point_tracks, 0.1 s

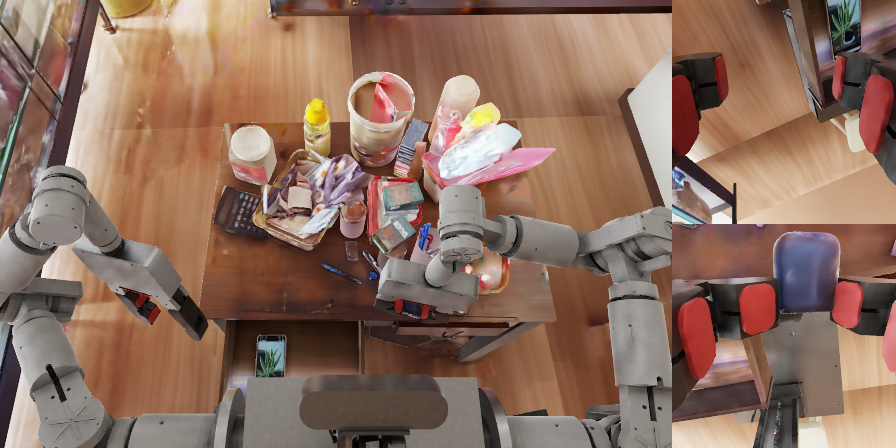R 161 207 1170, -7 38 92, 98 21 -1, 17. L -361 221 1088, 13 63 77, 91 23 -34, 106. Camera 1226, 1 -40 -92
0: (414.0, 298.3, 1.059)
1: (395.4, 308.5, 1.170)
2: (410.6, 311.8, 1.170)
10: (152.0, 295.0, 0.996)
11: (197.5, 331.2, 1.067)
12: (152.2, 314.7, 1.109)

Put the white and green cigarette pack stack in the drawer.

0: (397.4, 297.9, 1.027)
1: (379.7, 312.2, 1.134)
2: (391.5, 313.4, 1.136)
10: (152.0, 295.0, 0.996)
11: (197.4, 331.2, 1.067)
12: (152.2, 314.7, 1.109)
